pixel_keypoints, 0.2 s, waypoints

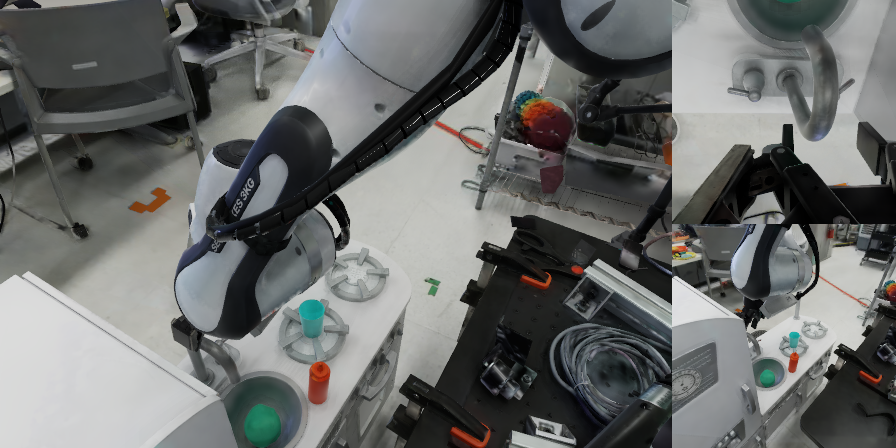R -200 163 738, -30 70 64, -40 52 -75, 51. Camera 808, 0 -73 -68

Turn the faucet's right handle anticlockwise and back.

R398544521393595518394647531
